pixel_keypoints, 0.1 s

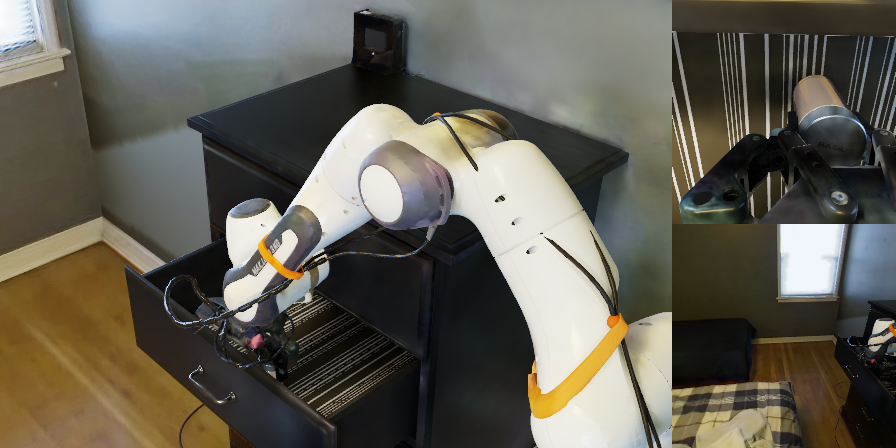R -113 263 1521, 7 84 54, -69 -35 63, 44. Camera 678, 0 -86 -52

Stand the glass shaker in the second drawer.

R424646506437724517428715500
